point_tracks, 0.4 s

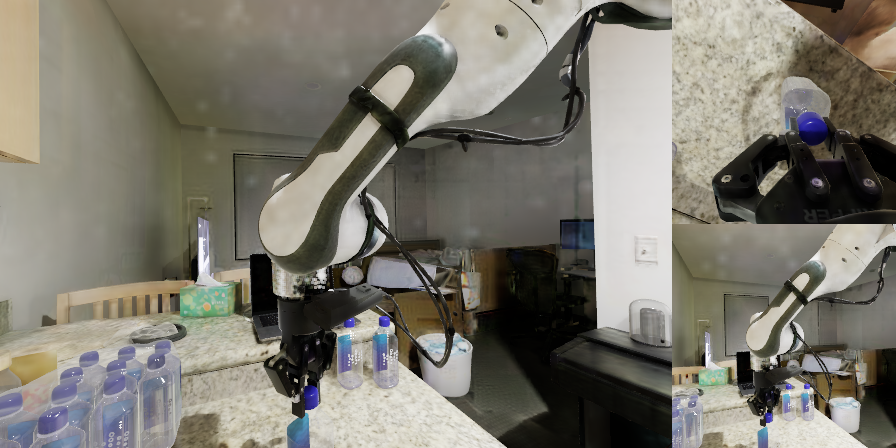R -45 272 420, 5 100 -1, -60 2 -80, 31. Camera 434, -2 -100 1
0: (303.1, 323.1, 0.420)
1: (317.5, 392.7, 0.440)
2: (294.7, 410.7, 0.399)

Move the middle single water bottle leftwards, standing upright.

0: (302.4, 327.3, 0.414)
1: (308.8, 403.5, 0.421)
2: (299.5, 410.7, 0.405)
